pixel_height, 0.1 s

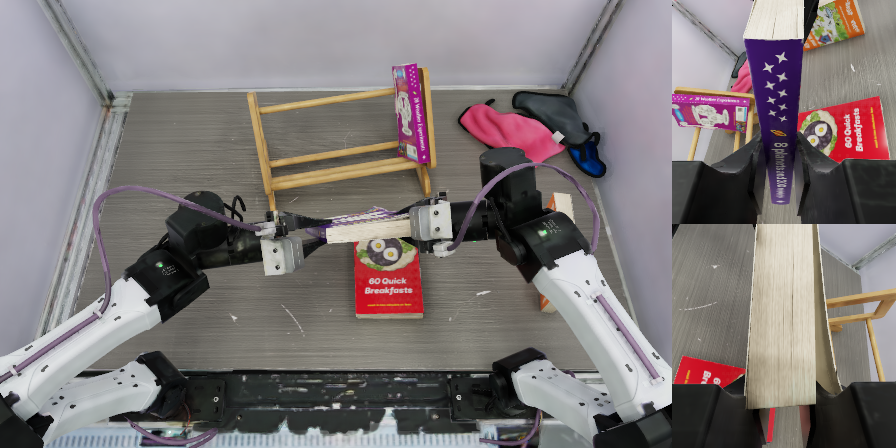R 71 684 380, -96 28 8, -9 -55 83, 20. L -26 681 369, 98 11 19, 10 56 -82, 20. Camera 966, -1 87 49, 100 2 0

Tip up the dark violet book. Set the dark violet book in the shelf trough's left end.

R386222287491498499480 L327229289490498497480
